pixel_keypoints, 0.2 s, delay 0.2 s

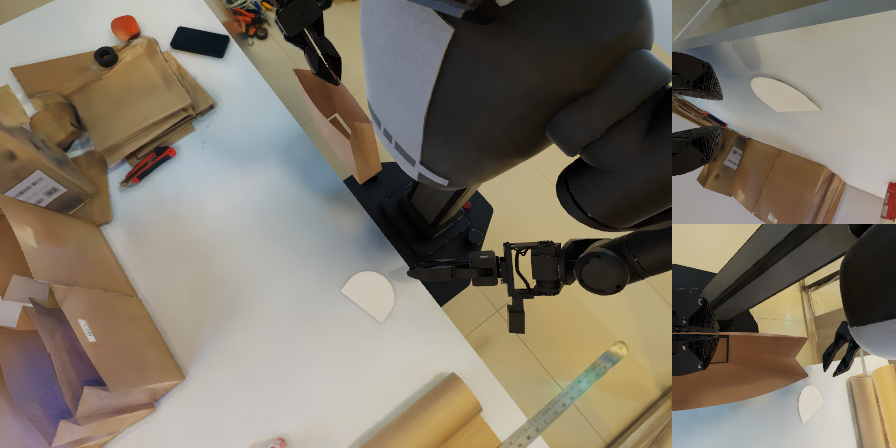R 0 -300 786, 53 71 45, -80 60 1, 1. L 165 100 802, -93 10 36, -35 12 -93, 25. Camera 875, 0 -31 -95

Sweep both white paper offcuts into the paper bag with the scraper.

R461186471498268473492275473 L637566500575575496579567504
